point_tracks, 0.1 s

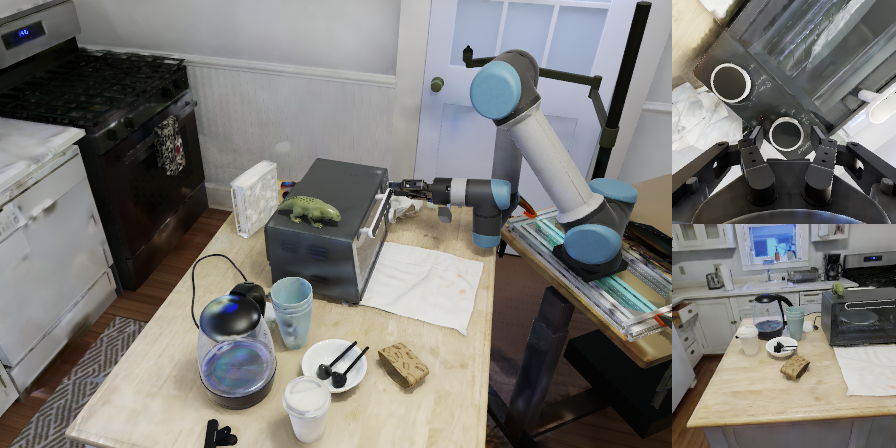R 163 -96 1491, -94 -7 33, -31 -19 -93, 58. Camera 951, 0 -81 -58
0: (438.7, 191.2, 1.452)
1: (398.0, 192.7, 1.528)
2: (392.1, 185.5, 1.455)

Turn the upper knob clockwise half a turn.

0: (445.3, 188.9, 1.442)
1: (404.0, 190.4, 1.518)
2: (398.3, 183.1, 1.445)
